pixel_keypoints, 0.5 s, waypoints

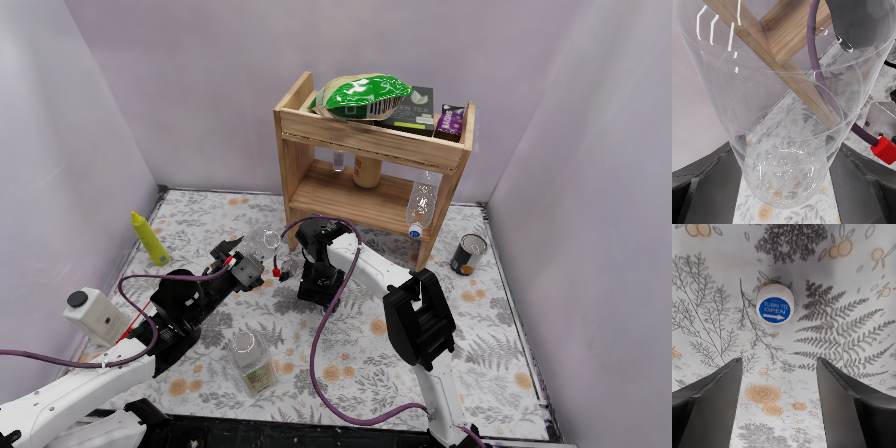R -12 195 894, -17 65 74, 16 -73 67, 52. L -181 55 747, 56 -62 54, 64 74 19, 54. Camera 866, 3 -66 -75

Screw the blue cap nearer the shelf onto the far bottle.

R503575499493632497498593503 L374595482424546479413528489
